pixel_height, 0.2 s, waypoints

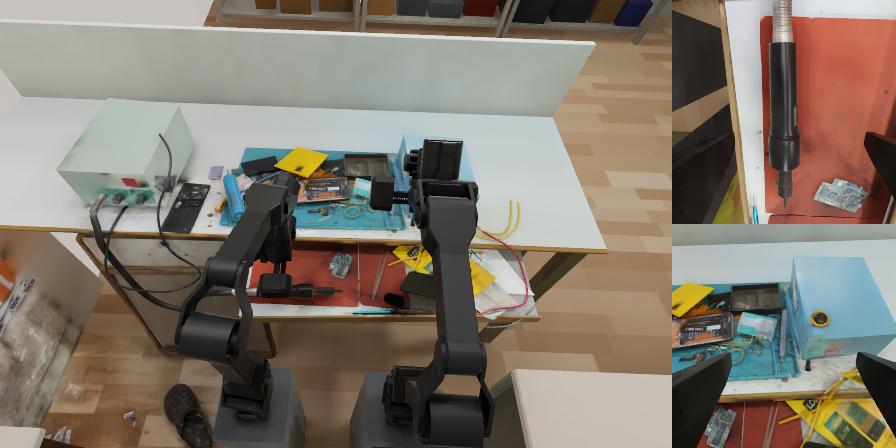R 169 595 491, 3 66 75, 100 1 -6, 86. L -102 770 398, 0 100 -3, 1 3 100, 86. Camera 864, 2 83 56, 100 -2 0

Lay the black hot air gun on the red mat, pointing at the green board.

R416189269 L281272095500500500499
